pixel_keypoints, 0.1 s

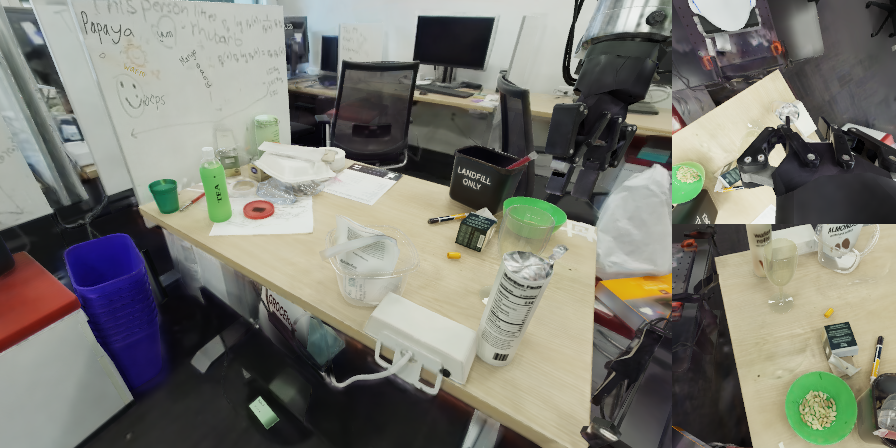R 303 -45 422, -18 95 26, -89 -5 -45, 54. Camera 505, 2 -85 -53

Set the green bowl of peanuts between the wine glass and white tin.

R768303583748441582717433583
